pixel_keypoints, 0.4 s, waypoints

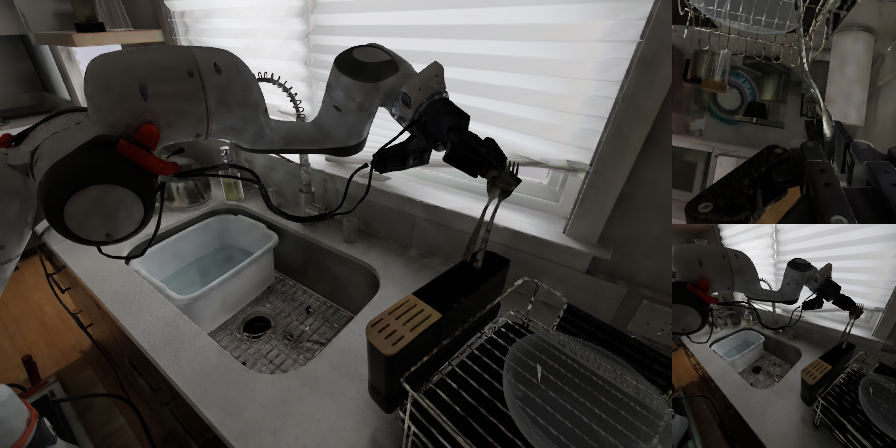R 255 -62 497, 57 72 -40, 75 -24 62, 11. Camera 560, -2 -85 -52

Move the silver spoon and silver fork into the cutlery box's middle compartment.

R587384436639469432647465419
